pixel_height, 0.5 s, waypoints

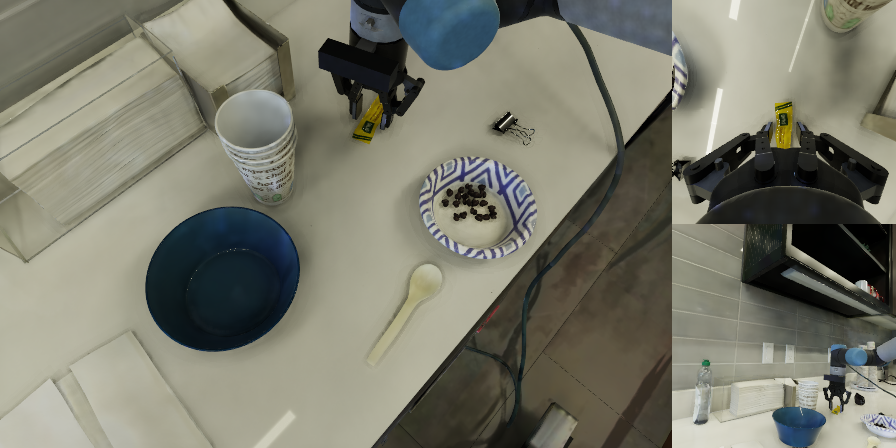R 45 528 452, -2 100 -3, -90 0 44, 38. Camera 548, -1 89 45, 100 2 0

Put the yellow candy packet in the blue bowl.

R372111023500500500499
